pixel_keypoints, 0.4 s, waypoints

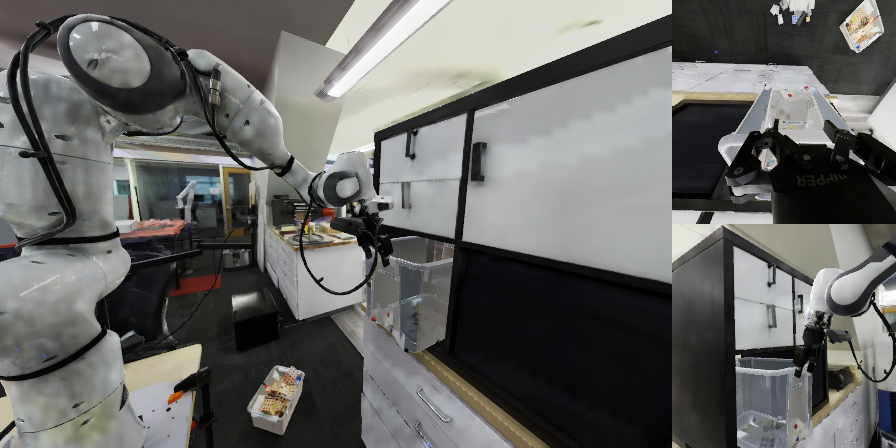R 135 120 654, 28 92 29, -48 -13 87, 79. Camera 523, 1 -99 -15

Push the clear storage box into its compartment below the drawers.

R551508567574558572551545574
